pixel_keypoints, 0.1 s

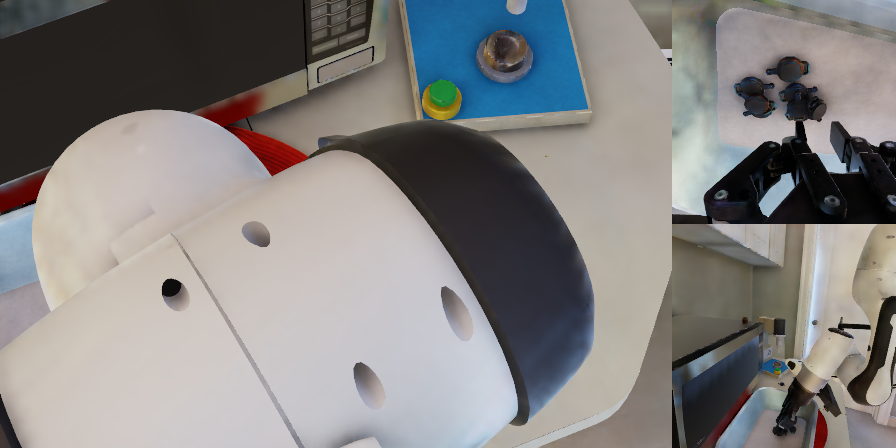R -191 87 979, -25 10 96, -84 48 -27, 30. Camera 954, 0 -47 -88

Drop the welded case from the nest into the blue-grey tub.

R286625500304601501248651499
